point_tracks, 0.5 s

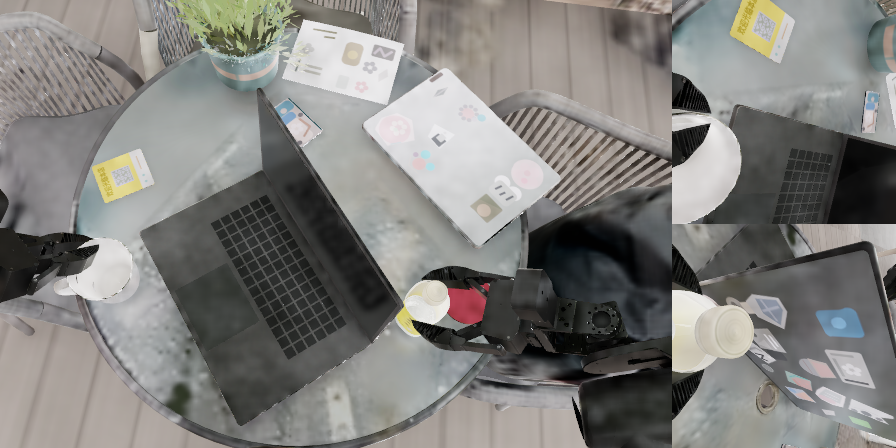R 123 112 756, -83 -6 55, 30 -88 36, 59. L -364 39 782, 50 -10 86, 70 64 -33, 8. Camera 855, 4 -37 -93
0: (508.7, 315.8, 0.690)
1: (416.0, 329.9, 0.742)
2: (429.4, 277.3, 0.771)
10: (1.4, 263.8, 0.679)
11: (91.8, 256.7, 0.778)
12: (81.4, 244.2, 0.787)

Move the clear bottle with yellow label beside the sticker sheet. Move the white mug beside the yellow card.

0: (514.0, 298.3, 0.692)
1: (422.6, 307.8, 0.747)
2: (433.0, 267.1, 0.770)
10: (1.3, 263.2, 0.678)
11: (90.8, 254.3, 0.777)
12: (83.4, 245.3, 0.784)
